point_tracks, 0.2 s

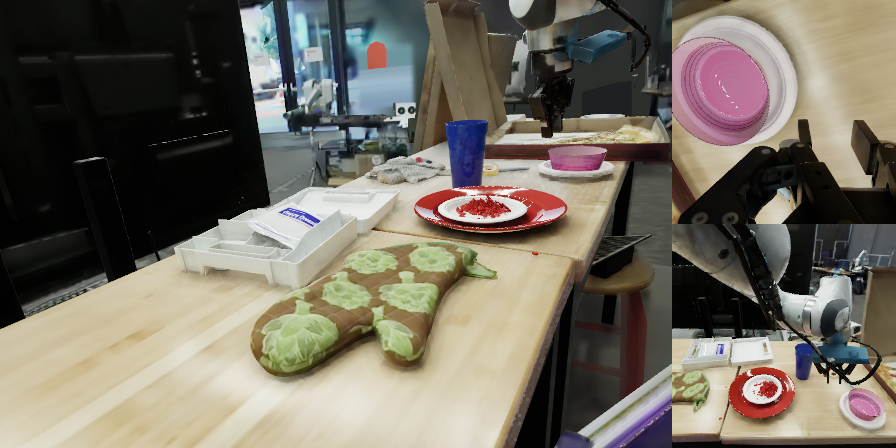R 455 -200 903, 22 88 43, -76 43 -49, 36. Camera 270, -9 -94 -32
0: (551.5, 70.6, 0.852)
1: (558.8, 124.9, 0.917)
2: (545.1, 133.5, 0.890)

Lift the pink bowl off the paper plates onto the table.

0: (557.8, 73.4, 0.870)
1: (565.5, 125.3, 0.937)
2: (552.8, 134.8, 0.909)
